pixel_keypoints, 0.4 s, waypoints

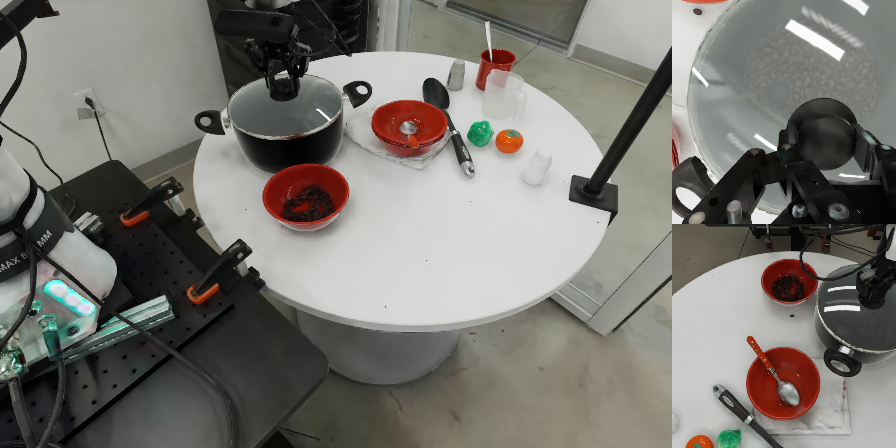R -109 -281 821, 3 66 75, -95 -21 23, 46. Camera 576, -3 -66 -75

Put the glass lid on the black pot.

R441210504454300510443297498
